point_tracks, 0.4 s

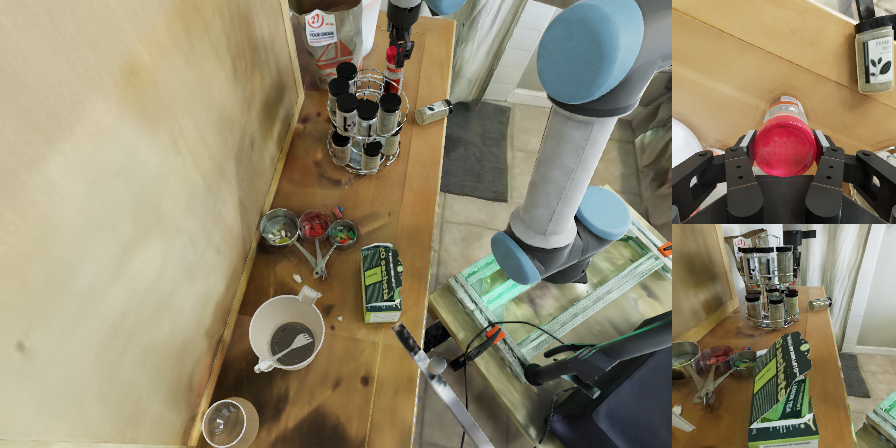R 152 -426 1082, 0 46 89, 22 86 -45, 48. Camera 891, 0 -46 -89
0: (403.2, 11.5, 0.976)
1: (392.8, 45.4, 1.098)
2: (400.4, 64.0, 1.067)

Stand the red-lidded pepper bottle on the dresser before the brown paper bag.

0: (403.1, 11.6, 0.976)
1: (391.3, 41.7, 1.104)
2: (402.1, 68.0, 1.061)
